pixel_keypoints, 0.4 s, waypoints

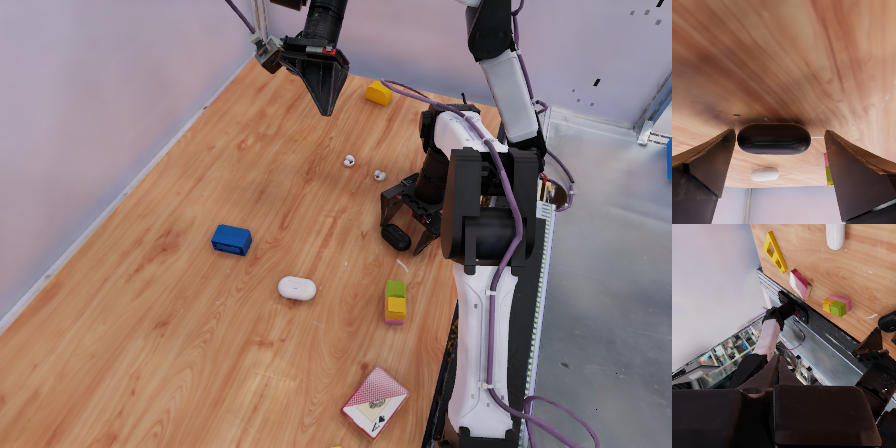R -21 -181 679, -25 97 0, 35 9 93, 0. L 131 20 848, -14 69 71, 64 61 -47, 84. Camera 700, 0 -61 -79

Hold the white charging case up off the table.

L581429449587530452544477456
